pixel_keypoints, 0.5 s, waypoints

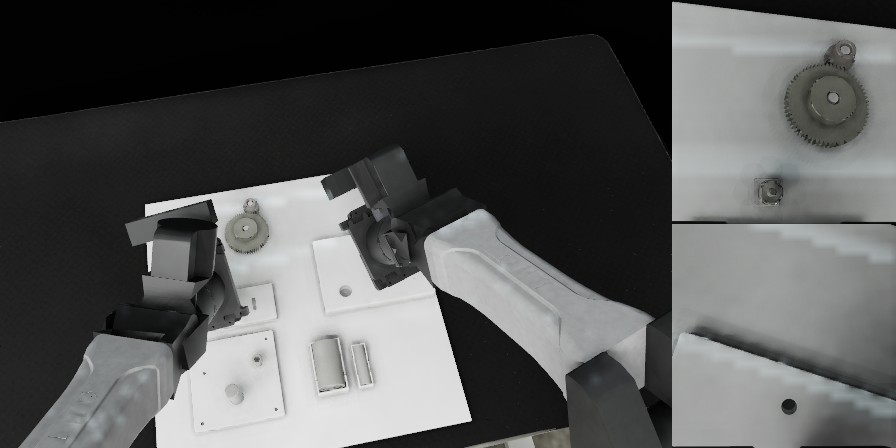R 64 67 785, -20 9 98, 87 -43 22, 0. L -141 101 761, 1 -18 98, 97 -25 -6, 10. Camera 763, 0 -46 -89

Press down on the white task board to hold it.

R576579514541584512554573512 L370663500397610501382617500
